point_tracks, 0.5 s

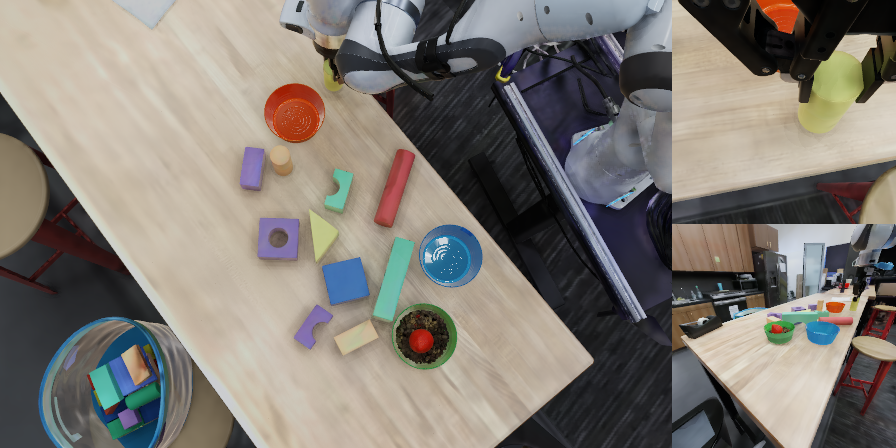R -4 -300 1236, 0 18 98, -46 -88 16, 36. Camera 1243, 0 -19 -98
0: (333.8, 38.4, 1.118)
1: (340.8, 79.8, 1.231)
2: (327.4, 55.3, 1.240)

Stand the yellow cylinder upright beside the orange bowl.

0: (335.0, 41.6, 1.135)
1: (337.2, 74.8, 1.251)
2: (332.4, 66.3, 1.254)
